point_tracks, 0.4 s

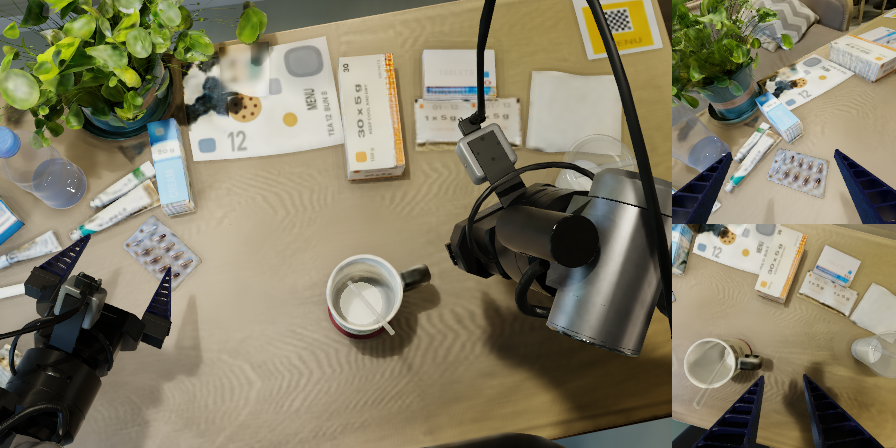R 154 -3 816, -20 -15 97, 88 -45 11, 41. L -253 40 926, 28 -77 58, 92 39 8, 103. Camera 1040, 0 -21 -98
0: (530.7, 240.3, 0.699)
1: (455.4, 234.5, 0.812)
2: (505.1, 208.4, 0.819)
10: (80.1, 342.5, 0.856)
11: (174.2, 277.0, 0.931)
12: (78.8, 237.7, 0.921)

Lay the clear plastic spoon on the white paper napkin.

0: (440.5, 296.2, 0.702)
1: (394.2, 311.4, 0.818)
2: (442.5, 283.3, 0.824)
10: (64.1, 343.4, 0.898)
11: (120.8, 246.8, 0.955)
12: (19.0, 253.3, 0.945)
